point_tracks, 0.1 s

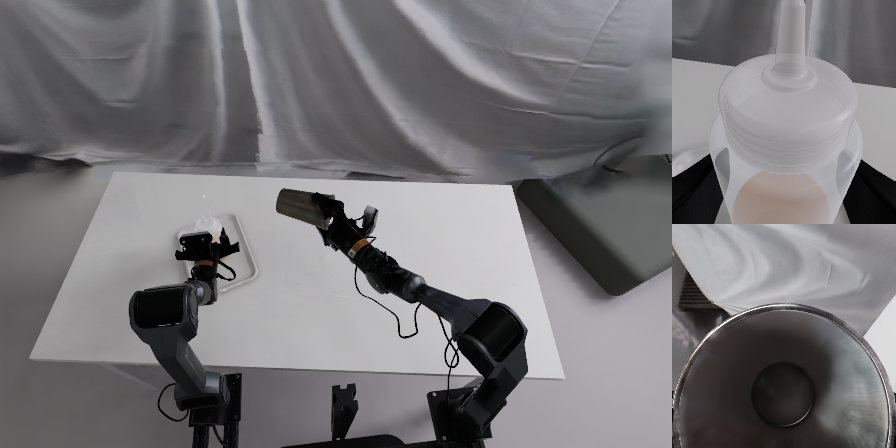R -41 -33 894, -66 -64 40, -2 55 84, 83. L -351 29 1066, -16 -61 78, 99 -13 10, 63. Camera 1033, 1 -54 -84
0: (353.3, 243.7, 0.847)
1: (318.3, 196.7, 0.851)
2: (319.0, 222.2, 0.938)
10: (206.1, 263.8, 0.972)
11: (225.6, 232.2, 1.070)
12: (195.2, 236.2, 1.062)

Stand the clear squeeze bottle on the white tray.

0: (353.3, 243.7, 0.847)
1: (318.4, 202.1, 0.868)
2: (318.9, 217.6, 0.921)
10: (206.1, 264.3, 0.974)
11: (229.7, 232.2, 1.072)
12: (191.1, 237.3, 1.062)
